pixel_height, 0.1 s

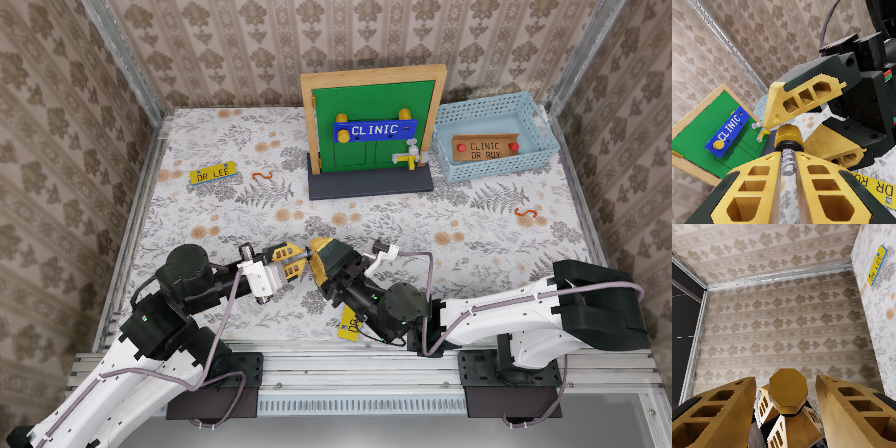R -56 664 324, -71 -12 69, -17 98 0, 44. L -84 660 313, 89 14 43, 31 52 -80, 10. Camera 950, -3 87 49, 100 3 0

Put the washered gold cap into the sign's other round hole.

R316251286504481499501 L298257290500500500490
